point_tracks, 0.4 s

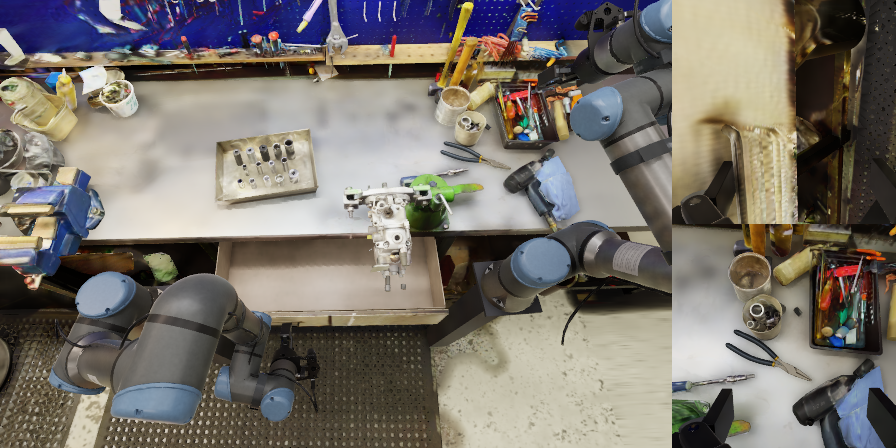R 525 -330 888, -2 -3 100, 100 -10 1, 88. L -147 358 1193, -2 -25 97, 2 97 25, 88. Camera 1069, -1 -44 -90
0: (593.2, 65.1, 0.768)
1: (535.2, 87.1, 0.888)
2: (580.0, 82.9, 0.889)
10: (285.4, 359.2, 1.077)
11: (290.6, 351.4, 1.207)
12: (288.8, 321.3, 1.180)

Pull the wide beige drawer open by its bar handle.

10: (285.3, 370.4, 1.064)
11: (290.6, 361.4, 1.194)
12: (288.8, 331.1, 1.167)
